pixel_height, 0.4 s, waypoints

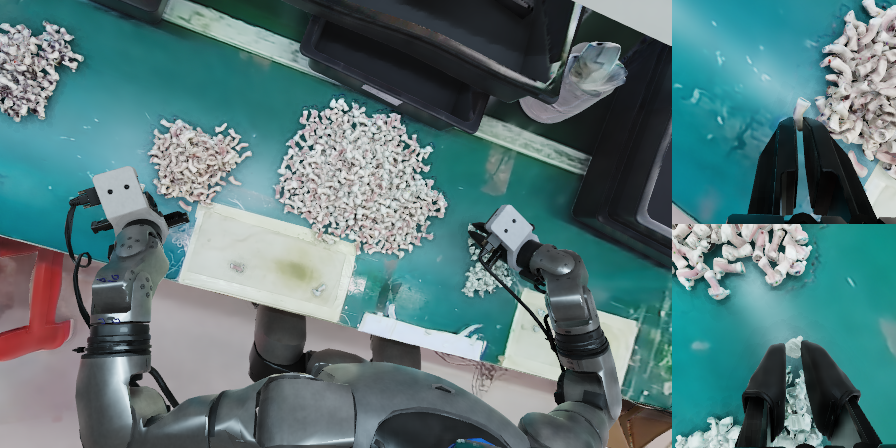R 396 703 -10, -38 85 35, 66 -1 75, 11. L -151 697 40, -18 83 52, 95 0 32, 5. Camera 735, 20 98 0, 98 -20 0

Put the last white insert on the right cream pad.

R475228038501499502494 L142198037500500500497
